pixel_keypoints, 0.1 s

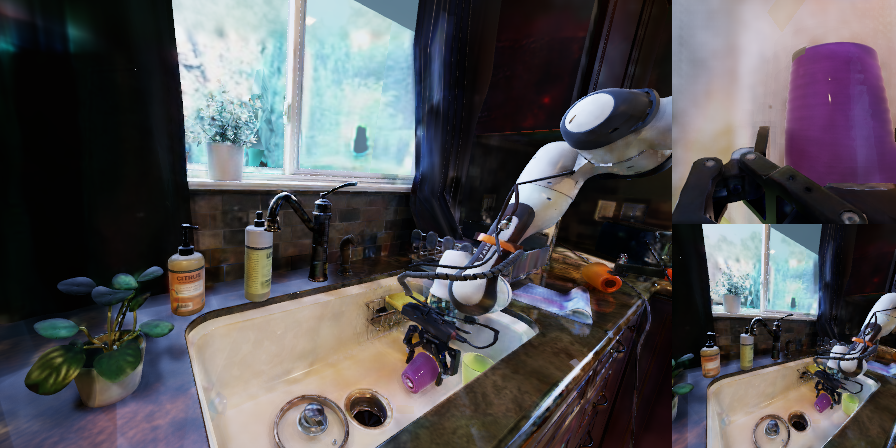R 232 402 722, -28 96 3, -61 -20 76, 88. Camera 324, 7 -98 -20

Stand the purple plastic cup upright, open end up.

R597661508601742513570708502
